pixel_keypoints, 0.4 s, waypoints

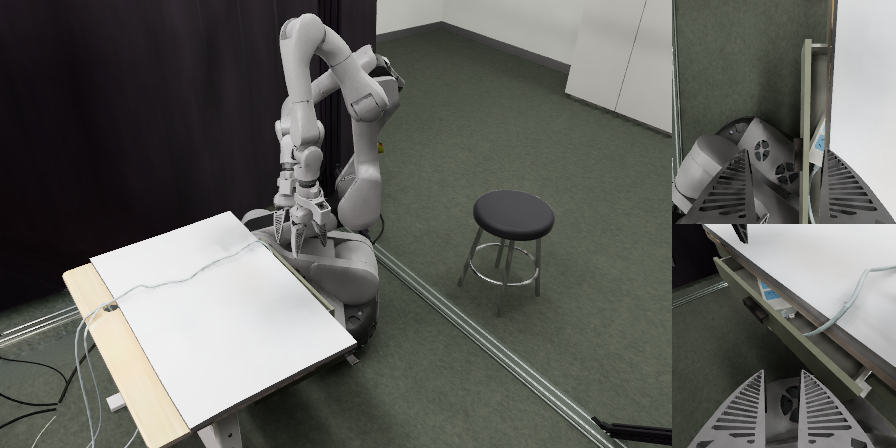R -174 54 2075, -4 99 -9, -100 -4 6, 43. L -83 78 1881, 0 83 56, -81 33 -48, 95. Base. Camera 1187, 0 -83 -56

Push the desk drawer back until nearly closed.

R451473500461524499440521500 L473490500458547499490526501 B500500500
